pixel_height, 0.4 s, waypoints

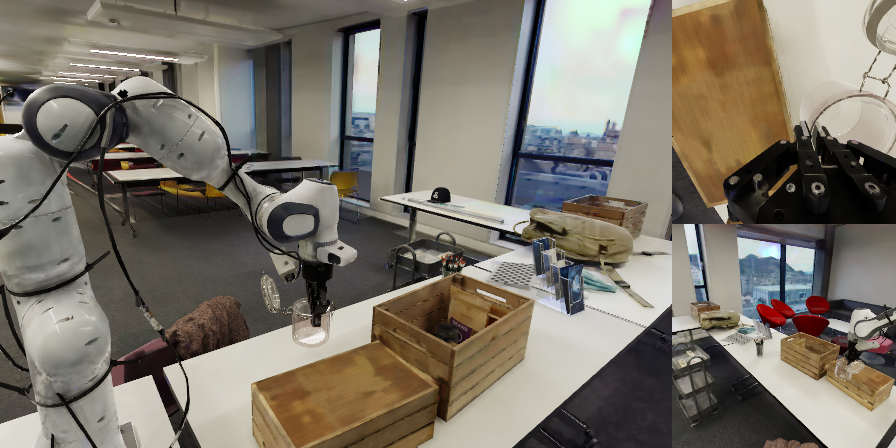R -36 470 834, -1 100 1, -32 -1 95, 10. Camera 705, 1 26 97, 100 -3 0

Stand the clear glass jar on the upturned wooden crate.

R337342253499523499490
